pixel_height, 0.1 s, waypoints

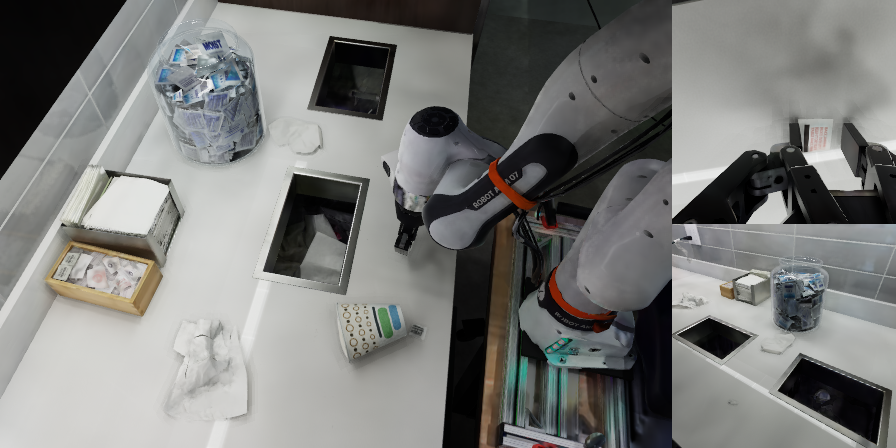R 143 892 540, 0 100 0, -36 0 -93, 35. Camera 905, 0 84 55, 100 0 0

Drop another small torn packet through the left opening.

R406242010500500499499
